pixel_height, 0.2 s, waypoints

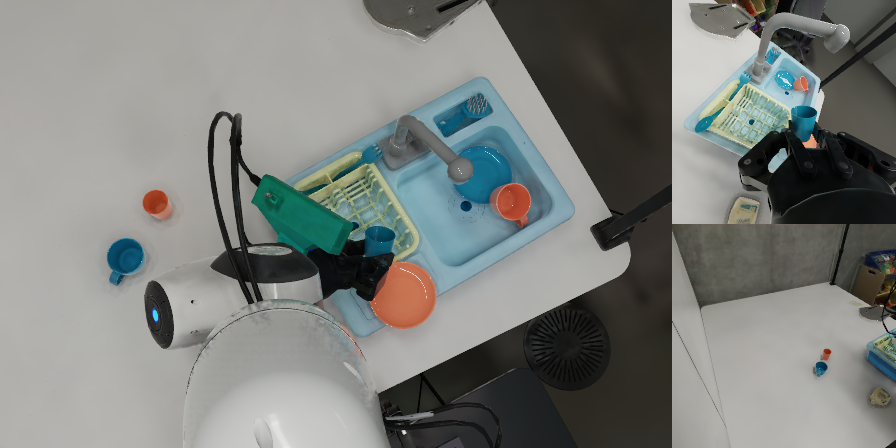R 53 898 182, 67 67 32, 71 -43 -56, 36. Camera 1097, 0 97 24, 100 0 0

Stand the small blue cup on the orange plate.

R382258204525509492464
